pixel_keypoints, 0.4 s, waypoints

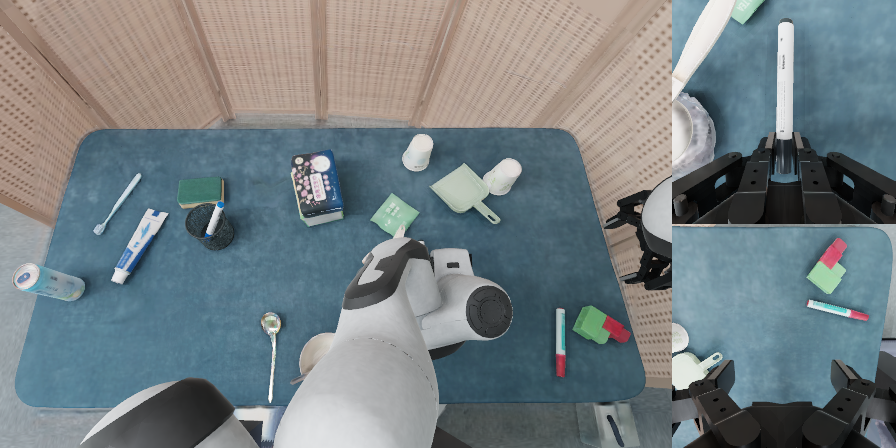R 476 46 607, -1 36 93, 2 93 -36, 85. L 205 147 809, 0 9 100, 100 -3 0, 14. Camera 856, 1 -36 -93

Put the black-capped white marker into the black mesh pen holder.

R844503500772500499790585502 L565629361557616383548618382
